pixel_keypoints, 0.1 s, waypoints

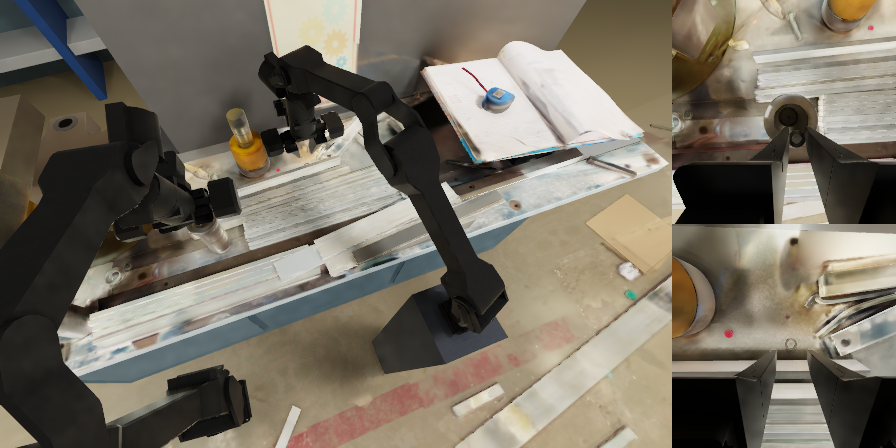R -79 -182 724, -5 37 93, 93 -33 18, 28. L -258 -12 526, -10 16 98, 96 -25 14, 11. Camera 597, 0 -49 -87

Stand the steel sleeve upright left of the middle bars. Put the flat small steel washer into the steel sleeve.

R467352526460405521480396523 L330466534367486525357491528
